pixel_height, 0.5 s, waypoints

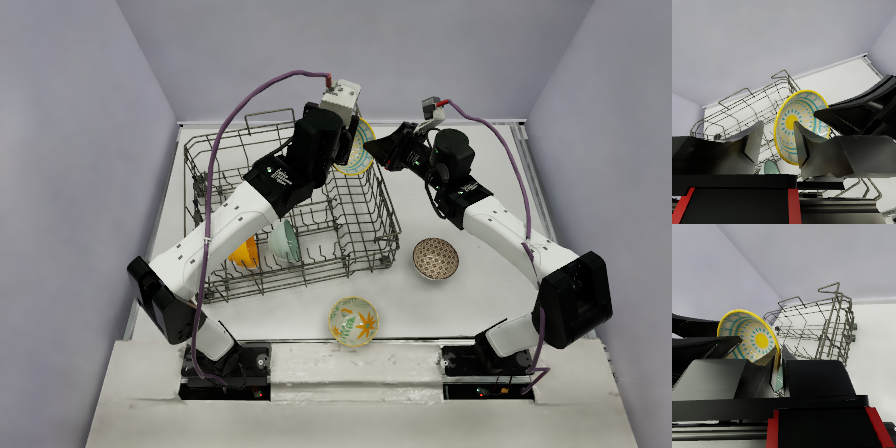R 73 639 566, -67 3 74, 60 62 51, 5. L -11 588 551, 21 28 94, 96 13 -25, 47. Camera 966, 0 87 50, 100 0 0

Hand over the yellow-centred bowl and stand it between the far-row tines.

R370144327500500500495 L331133378500500500455
